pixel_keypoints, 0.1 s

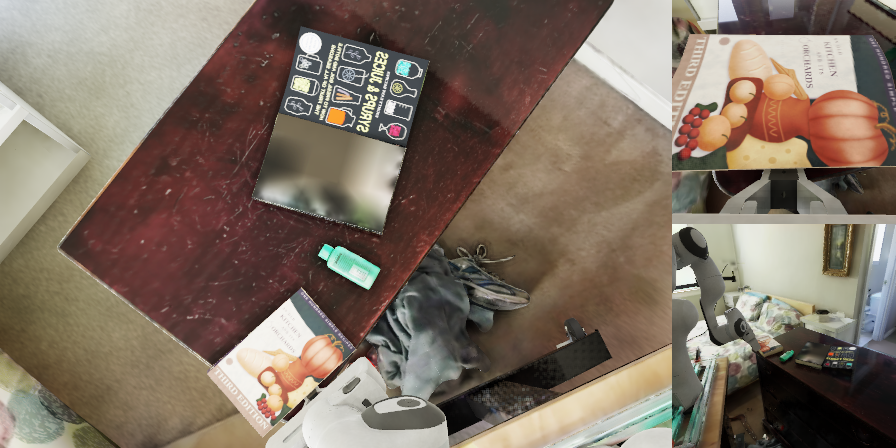R -33 271 1293, -25 -16 96, 75 -66 8, 0. Camera 1340, 0 -13 -99

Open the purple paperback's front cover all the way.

R489790500
